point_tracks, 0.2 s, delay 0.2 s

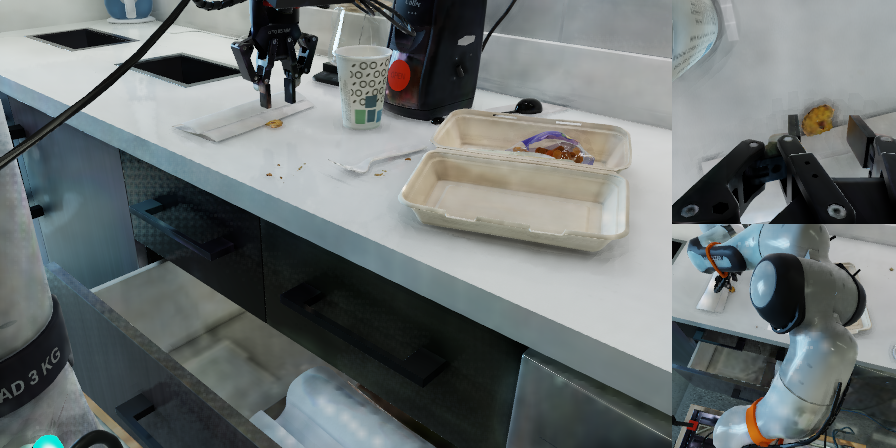R -90 -195 951, 0 89 45, -80 27 -54, 41. Camera 309, 0 -89 -46
0: (274.8, 17.3, 0.897)
1: (294.4, 95.1, 0.968)
2: (261.0, 101.3, 0.935)

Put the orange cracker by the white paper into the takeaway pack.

0: (272.1, 33.0, 0.909)
1: (291.7, 108.4, 0.980)
2: (258.5, 115.4, 0.947)
